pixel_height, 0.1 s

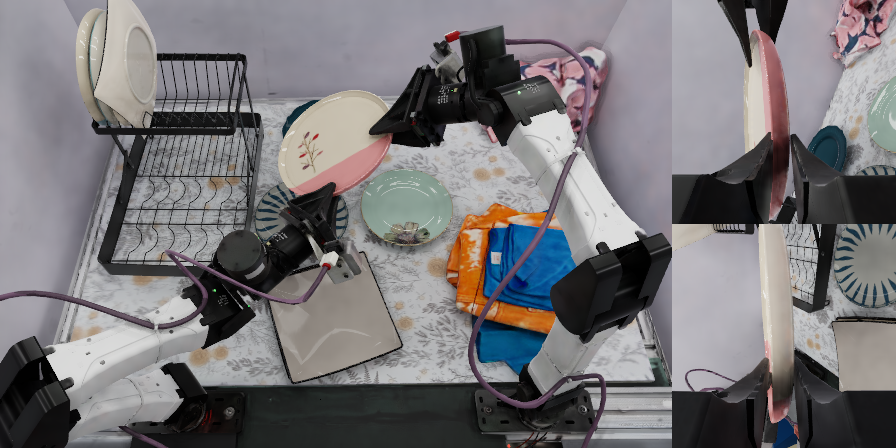R 56 622 547, -78 50 36, 54 84 0, 18. L -20 658 452, 74 -12 66, 41 86 -31, 12. Camera 964, -2 86 52, 100 2 0

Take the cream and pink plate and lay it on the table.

R381129339501501500482 L333194306500499500488
